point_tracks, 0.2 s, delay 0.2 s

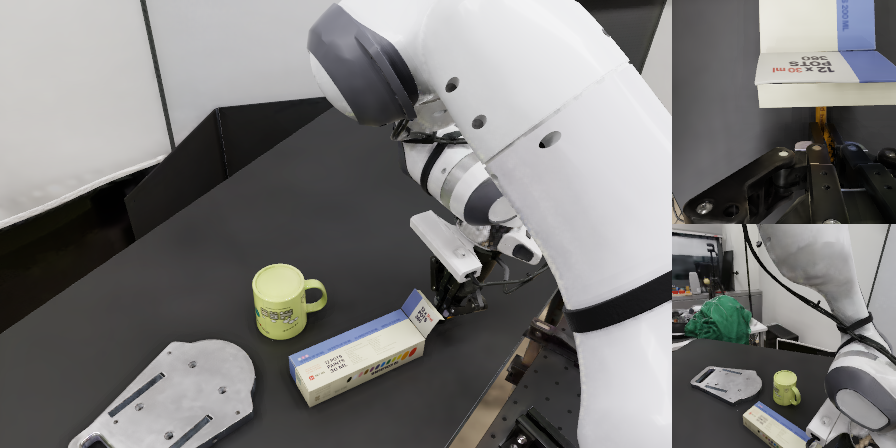R 173 153 1064, -32 80 51, -45 -60 66, 7. Camera 851, 0 -74 -67
0: (469.9, 260.4, 1.003)
1: (444.1, 321.3, 1.055)
2: (435.2, 310.1, 1.073)

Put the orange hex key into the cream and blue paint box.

0: (463.0, 264.7, 0.998)
1: (439.0, 323.6, 1.057)
2: (432.5, 315.0, 1.071)
